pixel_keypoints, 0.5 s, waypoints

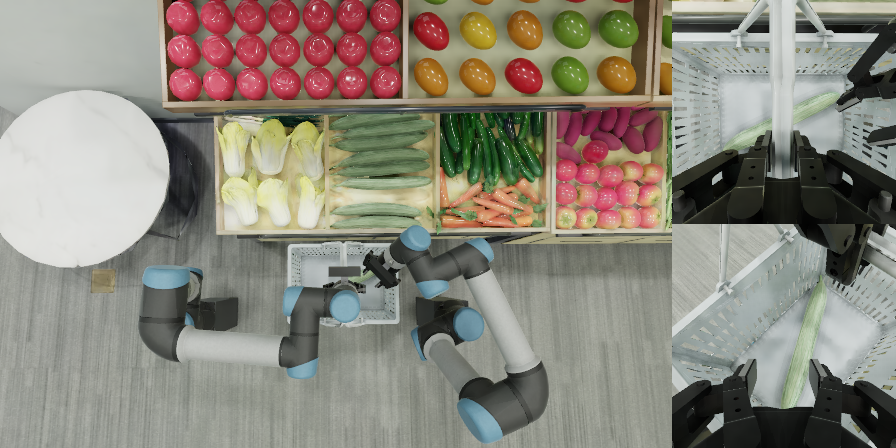R 121 179 1294, -35 49 80, -69 -71 13, 47. L 25 193 1241, 0 -4 100, 100 -1 0, 17. Camera 1651, 0 -14 -99

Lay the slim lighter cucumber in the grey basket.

R565512501549539508544515511 L508602500511590500505590500
